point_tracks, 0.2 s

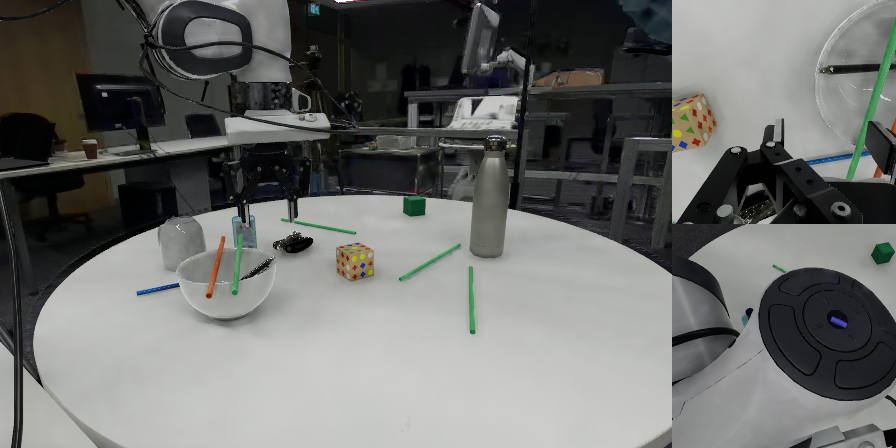R -108 -8 686, 1 94 35, -96 10 -25, 66. Camera 326, -2 -96 -28
0: (265.1, 146.0, 0.645)
1: (296.1, 216.7, 0.697)
2: (243.5, 221.9, 0.676)

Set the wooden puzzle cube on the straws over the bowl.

0: (308.8, 157.2, 0.700)
1: (338.4, 222.4, 0.752)
2: (282.3, 229.7, 0.714)
